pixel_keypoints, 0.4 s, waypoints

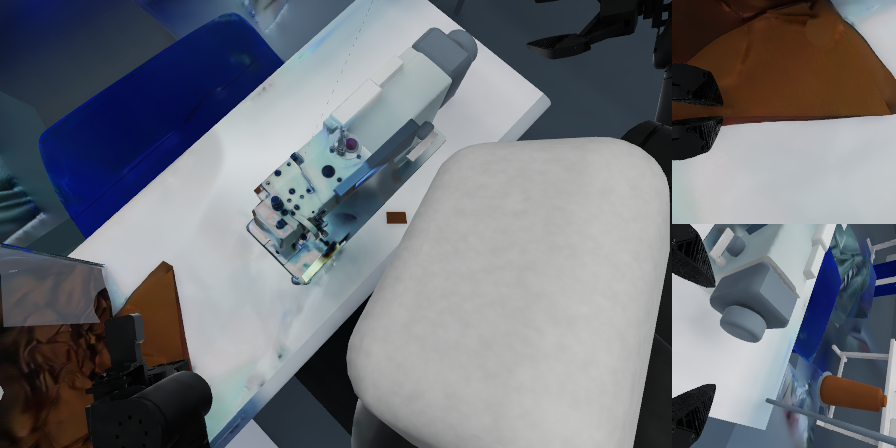R 347 -363 727, -79 -8 61, 26 -94 20, 92. L -317 283 804, -3 7 100, 98 -17 4, 9. Camera 872, 0 -21 -98

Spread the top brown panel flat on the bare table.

L345725497374699496364698499
